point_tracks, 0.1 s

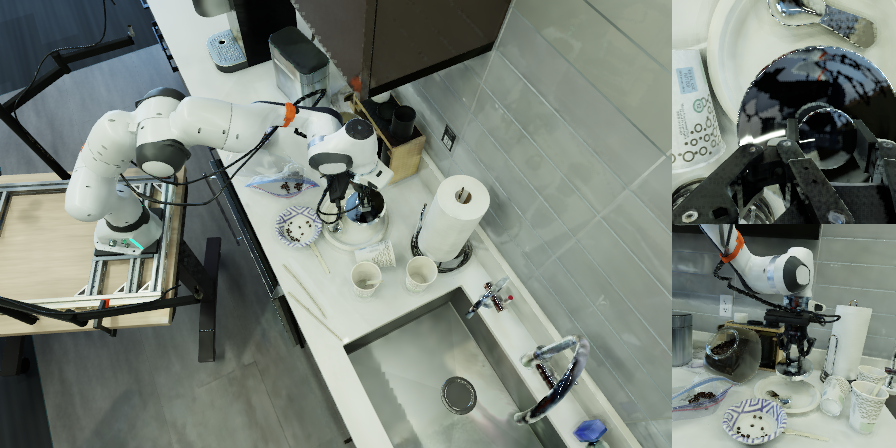R 85 -66 1369, 8 48 87, -13 -86 49, 43. Camera 1307, 0 -46 -89
0: (362.3, 180.7, 1.264)
1: (365.2, 211.4, 1.353)
2: (362.0, 194.3, 1.384)

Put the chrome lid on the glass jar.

0: (331.6, 174.7, 1.251)
1: (339.9, 200.7, 1.347)
2: (338.9, 194.7, 1.359)
